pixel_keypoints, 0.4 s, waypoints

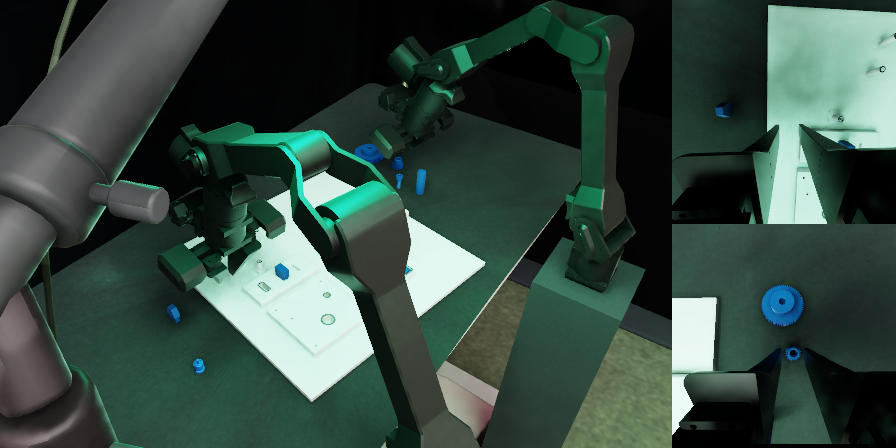R 128 -148 1148, -29 49 82, 74 -42 52, 26. L -168 75 860, -15 67 73, 70 -45 56, 22. Camera 652, 0 -78 -63

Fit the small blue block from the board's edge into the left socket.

R587333500554398499571384501 L327531453346598460319624455
